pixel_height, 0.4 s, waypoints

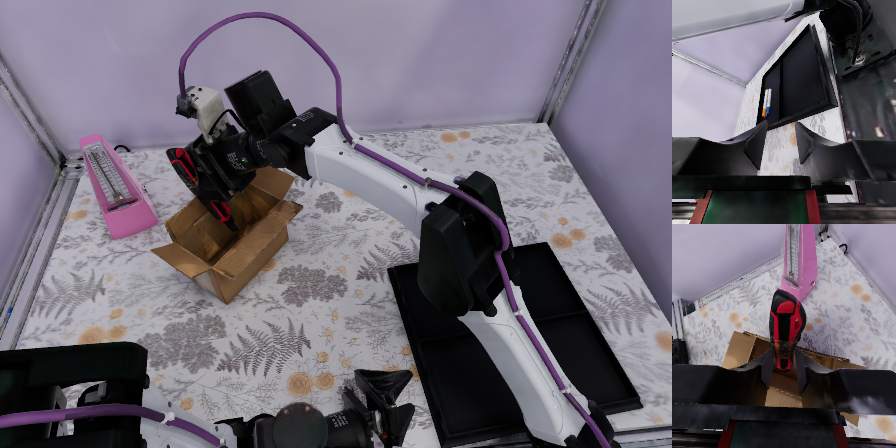R -216 536 522, -84 50 22, 33 14 93, 34. L 87 621 213, 92 16 35, 12 75 -65, 44. Camera 718, -1 77 64, 100 1 0

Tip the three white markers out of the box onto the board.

R211191166504509500466 L406395097500500500499
